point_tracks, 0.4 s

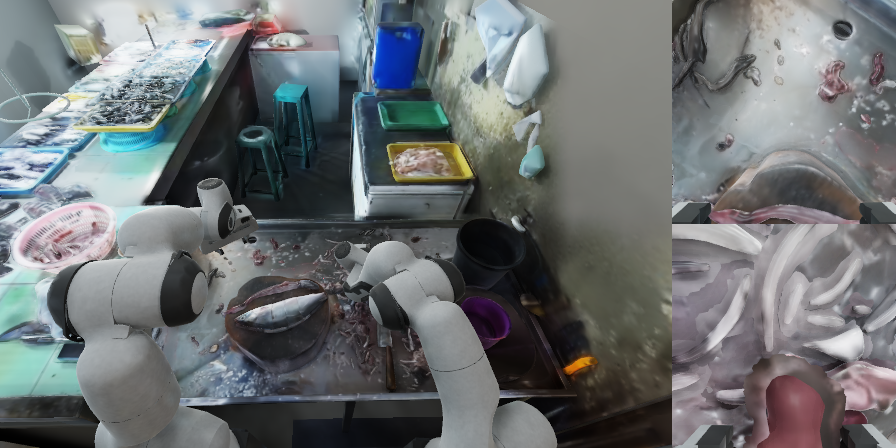R 137 215 1292, 41 44 80, 12 -89 43, 53. L -363 78 1073, -1 68 73, 80 -43 42, 75. Camera 1129, 1 -68 -73
0: (358.3, 265.2, 1.196)
1: (367.5, 283.0, 1.277)
2: (368.8, 266.4, 1.308)
10: (224.6, 222.6, 0.985)
11: (245.7, 239.9, 1.093)
12: (220.2, 252.3, 1.053)

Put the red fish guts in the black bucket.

0: (358.5, 265.2, 1.201)
1: (367.2, 282.6, 1.283)
2: (368.4, 266.2, 1.314)
10: (224.5, 222.6, 0.985)
11: (245.7, 239.8, 1.093)
12: (220.0, 252.3, 1.053)
